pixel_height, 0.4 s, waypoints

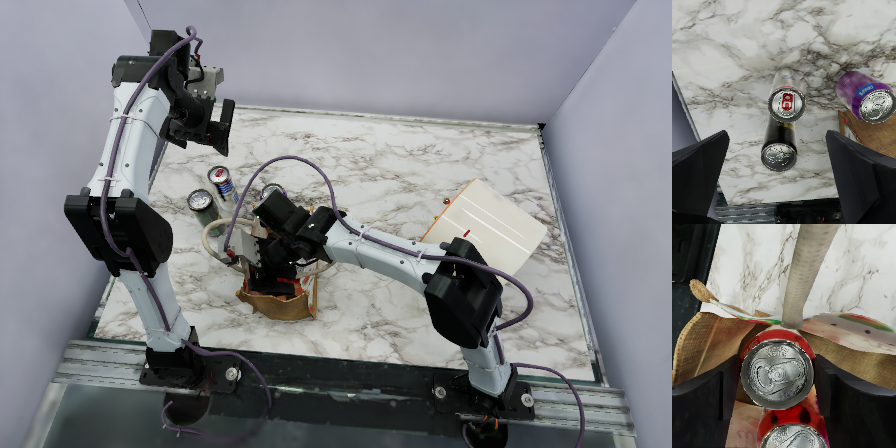R -139 752 277, -67 72 -19, -23 4 97, 66. L -274 630 541, 9 91 41, 98 0 -21, 90. Camera 855, 1 88 48, 100 -2 0

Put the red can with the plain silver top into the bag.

R267282100499500498513 L206145225500500500501
